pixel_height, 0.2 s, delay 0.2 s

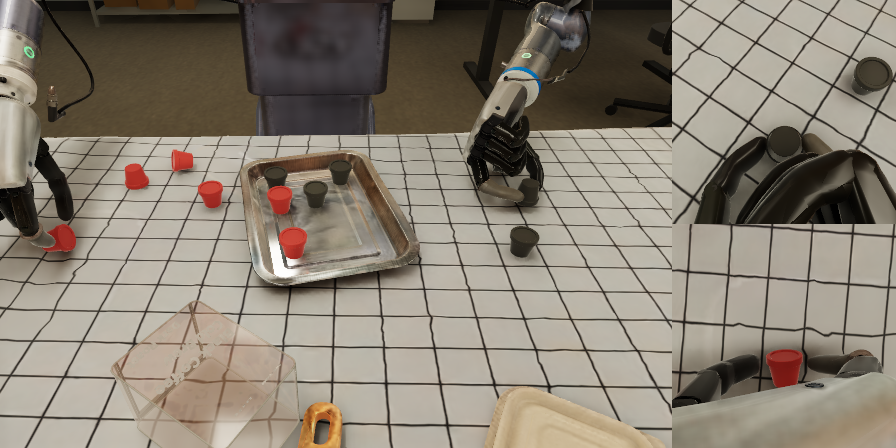R -306 332 413, 37 93 2, 6 0 -100, 37, tips 0 94 120, -10 128 143, -23 81 103, -33 82 79, -50 83 72. L 246 341 503, 33 79 -52, -85 0 -53, 27, tips 15 93 117, 37 117 140, 35 78 87, 45 82 71, 57 85 57. Camera 362, 0 62 79, 100 -1 0

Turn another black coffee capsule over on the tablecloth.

R052217047498502545507t500500500i500500500 L527172050522488513482t500500500
